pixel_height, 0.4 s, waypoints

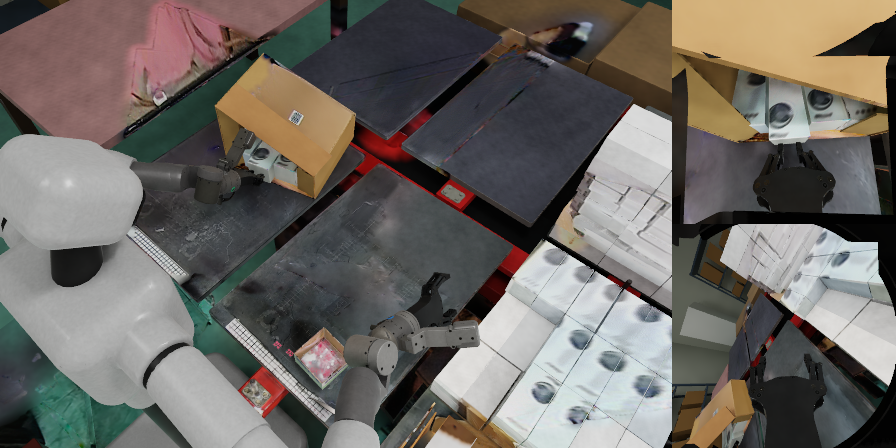R 230 969 506, 67 38 64, 22 73 -65, 72. L -222 1138 970, 31 66 68, 91 0 -42, 24. Camera 1176, 0 82 58, 100 0 0

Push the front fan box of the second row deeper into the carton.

R448295207500500500501 L260168040503499499499
